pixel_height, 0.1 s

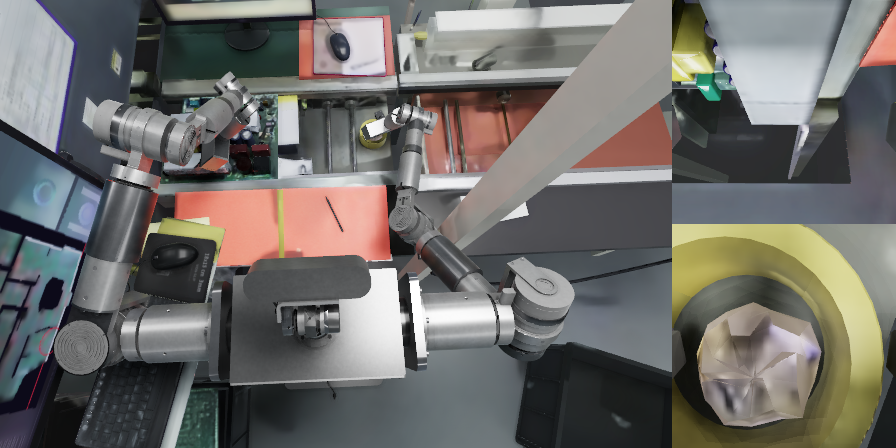R 139 1214 722, -14 92 37, 92 -2 38, 80. L -423 1028 533, -68 74 -2, 4 1 -100, 79. Camera 1248, -1 96 29, 100 1 0

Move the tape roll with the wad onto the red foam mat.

R378132023499500500501 L198155220500500500501
